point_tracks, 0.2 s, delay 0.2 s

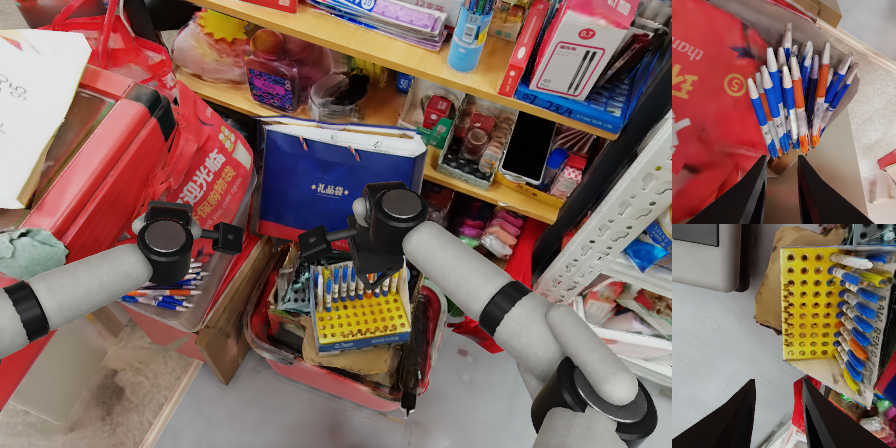R 53 82 891, -4 68 73, -16 -73 67, 29. L -272 47 923, -28 36 89, 2 93 -37, 19. Camera 970, 2 -49 -87
0: (376.8, 223.9, 0.803)
1: (373.1, 289.3, 0.874)
2: (366.8, 264.3, 0.908)
10: (168.4, 226.6, 0.816)
11: (165.6, 264.8, 0.915)
12: (167.9, 241.6, 0.930)

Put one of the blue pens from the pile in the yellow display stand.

0: (369.3, 209.5, 0.820)
1: (367.0, 276.9, 0.887)
2: (359.9, 253.3, 0.922)
10: (176.6, 229.6, 0.838)
11: (172.4, 266.6, 0.937)
12: (174.8, 243.5, 0.952)
